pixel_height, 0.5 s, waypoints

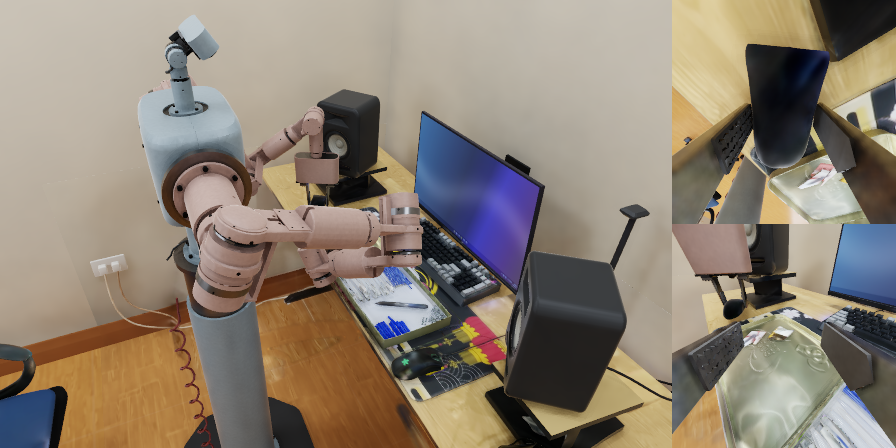R 40 841 1179, 21 26 94, 98 1 -22, 75. L -64 905 1464, 1 100 -1, 99 -1 -10, 58. Camera 953, 0 56 83, 100 0 0

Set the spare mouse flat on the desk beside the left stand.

R349234112500500500501 L309200032501494501489
